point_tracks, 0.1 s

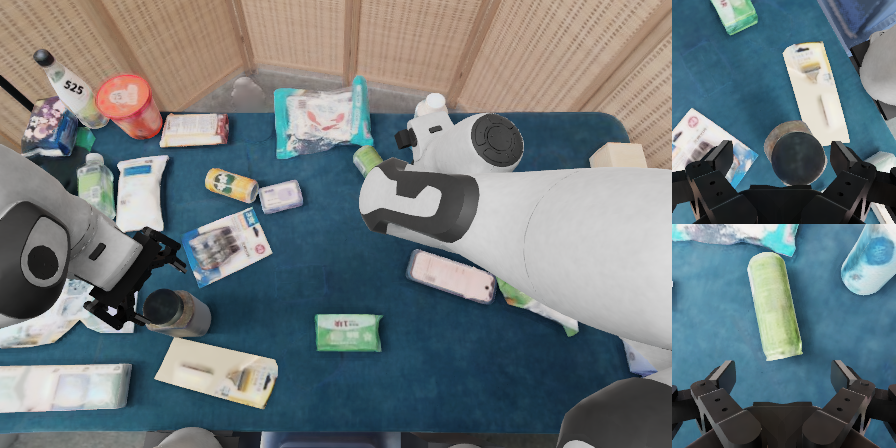R 142 -76 808, -16 7 99, 94 -30 17, 85. L -274 110 644, 26 51 82, -47 81 -36, 85. Camera 839, 0 -38 -92
0: (430.8, 173.7, 0.690)
1: (383.2, 193.1, 0.799)
2: (431.3, 178.2, 0.817)
10: (108.8, 260.2, 0.545)
11: (141.9, 323.1, 0.625)
12: (183.0, 265.6, 0.662)

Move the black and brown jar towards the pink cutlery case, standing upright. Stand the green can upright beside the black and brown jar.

0: (426.6, 172.3, 0.708)
1: (380.4, 193.2, 0.816)
2: (425.1, 173.3, 0.836)
10: (93.8, 264.5, 0.536)
11: (130.3, 327.3, 0.617)
12: (173.6, 269.2, 0.652)
